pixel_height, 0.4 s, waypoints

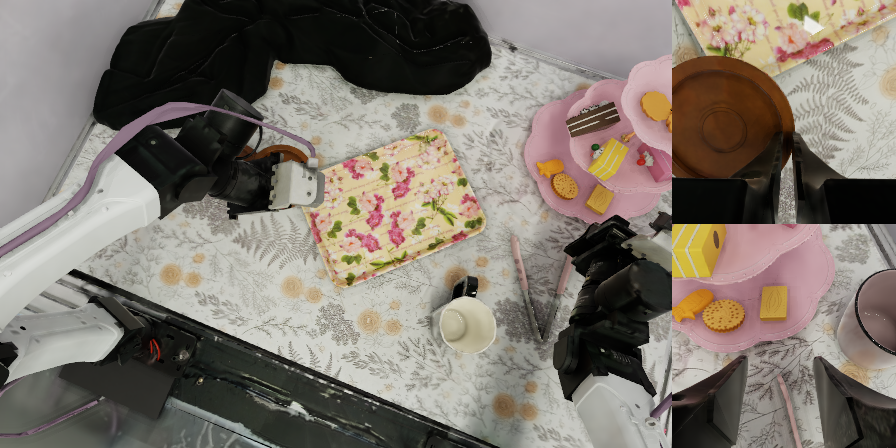R 417 644 117, 57 36 74, 80 -1 -61, 49. L -96 657 173, 56 83 -3, -5 0 -100, 6. Camera 765, 0 98 21, 100 0 0

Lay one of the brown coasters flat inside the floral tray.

R611237120500500500501 L325217088499549501494
